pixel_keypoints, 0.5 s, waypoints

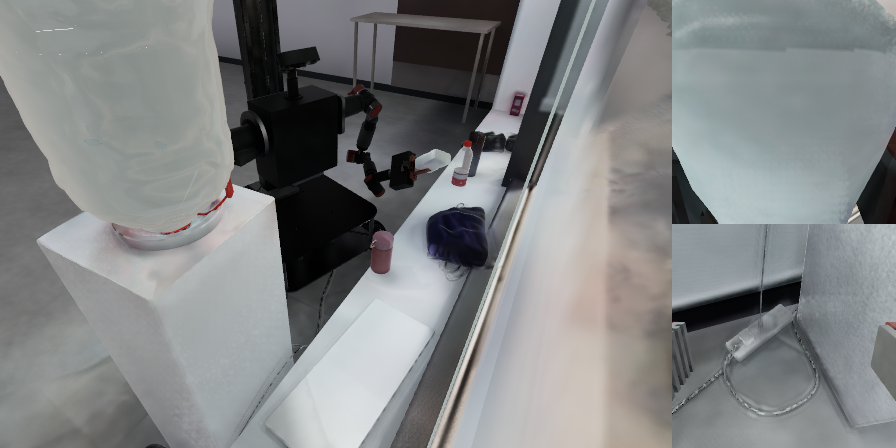R -262 178 1171, 50 86 -10, -76 38 -52, 70. L 345 -226 1364, 68 -11 -73, -12 96 -25, 38. Camera 1239, 0 -80 -60

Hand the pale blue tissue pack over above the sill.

R403534500432572500408591500 L553443505571452498574434488
